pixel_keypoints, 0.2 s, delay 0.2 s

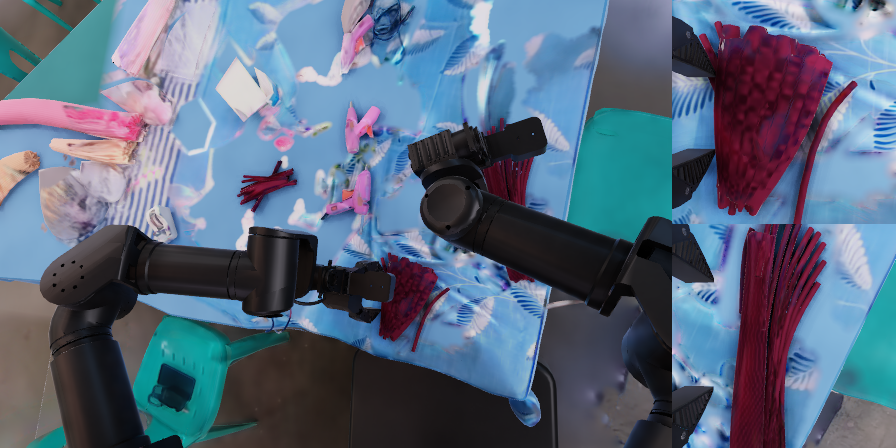R 267 -50 778, 45 16 88, 19 95 -27, 94. L 87 146 881, 50 19 85, -15 98 -13, 68. Camera 865, -41 -18 -90

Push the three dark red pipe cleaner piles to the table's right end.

R679432399671407417708497401 L553604460573643462580575462
